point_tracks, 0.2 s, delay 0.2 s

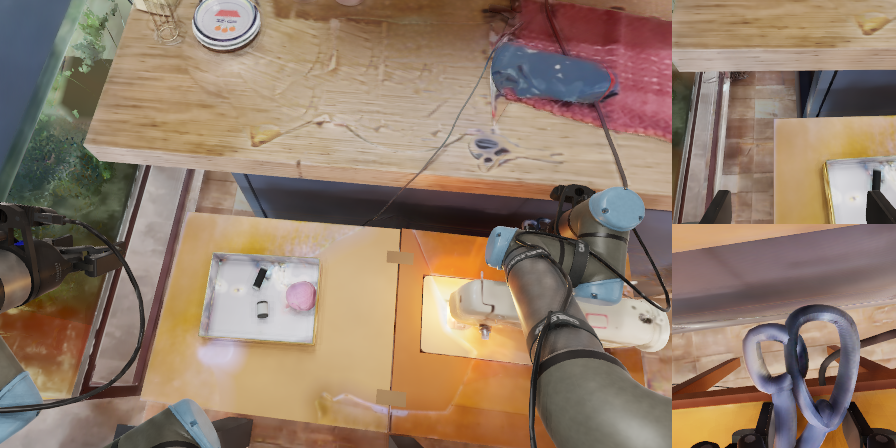R 482 50 993, 6 24 97, 98 19 -11, 47. L -387 32 684, 11 -20 97, 99 11 -9, 87. Camera 985, -4 -35 -94
0: (563.9, 234.6, 0.877)
1: (525.8, 242.5, 0.997)
2: (555.1, 248.1, 0.989)
10: (38.6, 266.1, 0.567)
11: (128.8, 247.7, 0.679)
12: (66.8, 240.0, 0.688)

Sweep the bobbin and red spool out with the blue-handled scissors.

0: (553.4, 231.4, 0.879)
1: (525.9, 241.6, 0.996)
2: (537.6, 244.0, 0.993)
10: (38.7, 266.1, 0.567)
11: (128.9, 247.7, 0.679)
12: (66.7, 240.0, 0.688)
